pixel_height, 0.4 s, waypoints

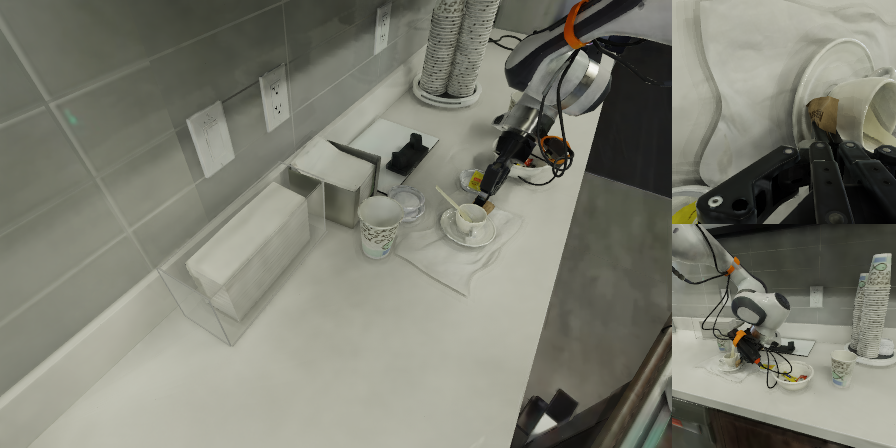R 331 563 588, -44 76 -48, -52 -65 -56, 4. Camera 606, 1 73 68, 100 -1 0

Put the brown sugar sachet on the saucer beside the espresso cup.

R481203047500500500496
